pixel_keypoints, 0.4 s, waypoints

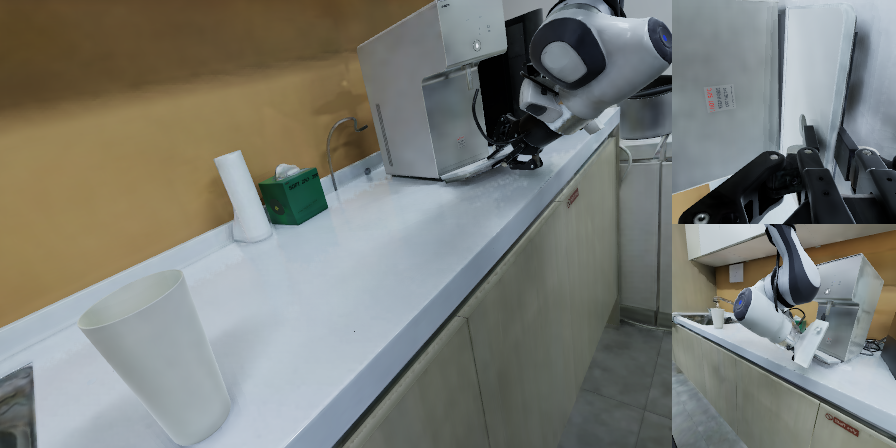R 361 -146 790, -26 31 91, 44 88 -18, 15. Camera 254, -27 -91 -32

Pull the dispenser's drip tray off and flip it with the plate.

R711336443662374451666387456
